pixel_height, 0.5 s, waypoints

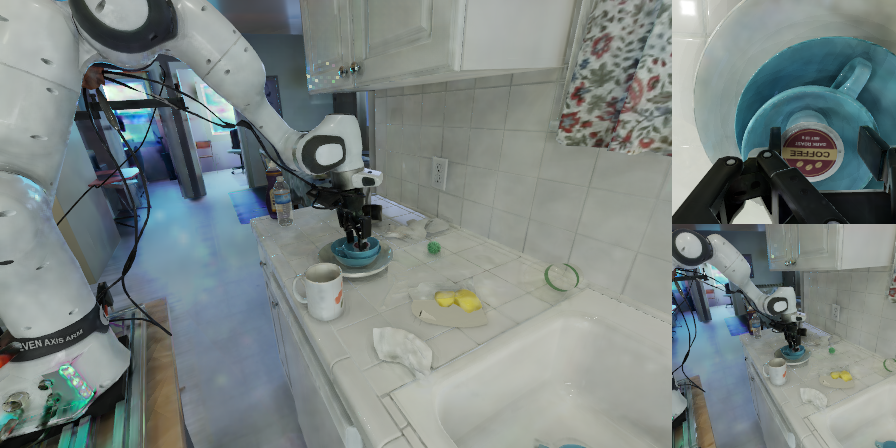R 33 373 739, 8 100 -2, -49 5 87, 59. Camera 439, -3 39 92, 100 7 0

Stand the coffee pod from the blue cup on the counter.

R360247054497501498501
